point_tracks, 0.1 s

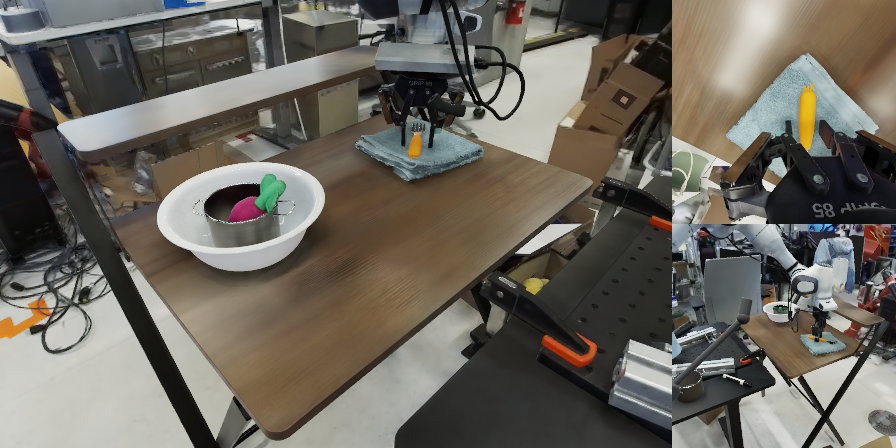R 143 -147 763, 4 81 58, -97 -11 23, 42. Camera 368, -3 -81 -58
0: (423.0, 69.7, 0.693)
1: (435.9, 140.9, 0.756)
2: (400.0, 138.4, 0.770)

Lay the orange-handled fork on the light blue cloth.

0: (422.4, 69.2, 0.692)
1: (435.3, 140.5, 0.755)
2: (399.6, 138.1, 0.769)
